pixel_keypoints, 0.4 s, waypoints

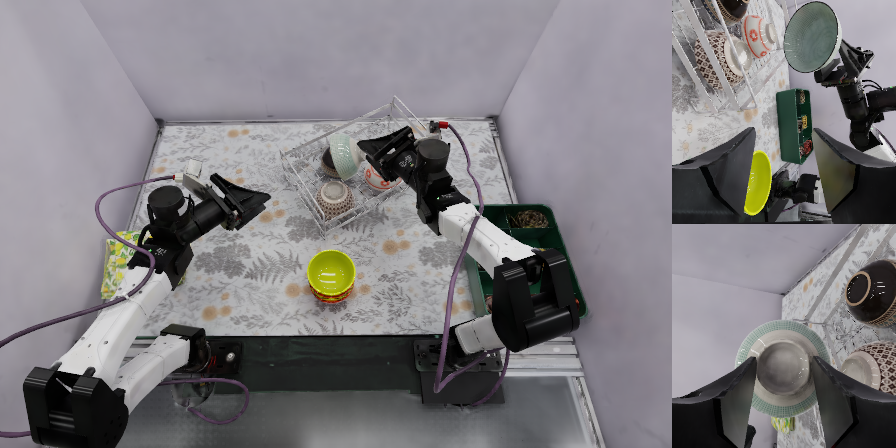R 75 -174 818, -49 -67 56, 39 40 83, 48. L -164 -50 764, 65 -54 54, 38 -39 -84, 50. Camera 888, -1 -48 -88

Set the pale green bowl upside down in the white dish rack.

R565398529536363576543370526 L362510493420475515402486515
